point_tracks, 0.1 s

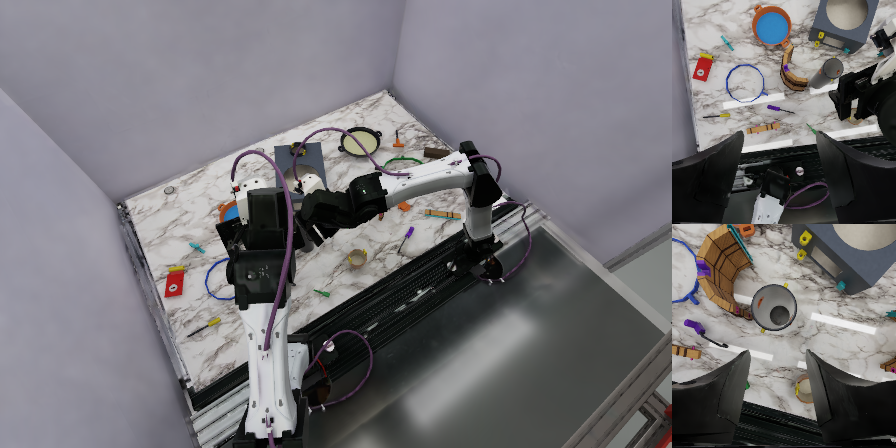R -51 6 913, -54 -1 84, 65 -65 41, 64. L -148 38 700, -33 -23 91, 90 -37 23, 84. Camera 940, 0 -53 -85
0: (341.6, 227.0, 0.812)
1: (306.4, 236.8, 0.896)
2: (327.3, 216.4, 0.930)
10: (273.9, 262.0, 0.590)
11: (287.7, 232.9, 0.712)
12: (240.1, 252.4, 0.688)

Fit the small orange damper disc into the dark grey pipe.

0: (348.6, 217.3, 0.802)
1: (314.5, 227.9, 0.892)
2: (337.7, 210.2, 0.925)
10: (273.9, 261.9, 0.590)
11: (287.7, 232.9, 0.712)
12: (240.1, 252.4, 0.688)
